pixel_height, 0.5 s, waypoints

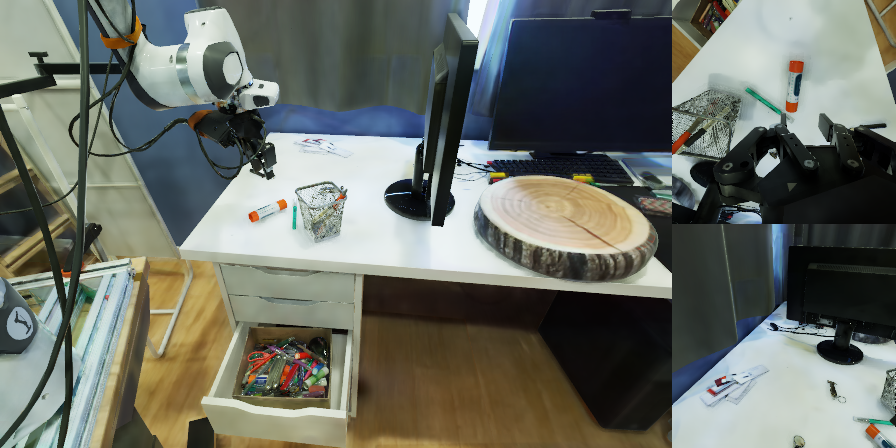R -179 375 752, 15 98 15, -70 0 71, 48. Camera 500, 0 58 82, 100 0 0

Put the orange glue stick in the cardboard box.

R264183095496502503499
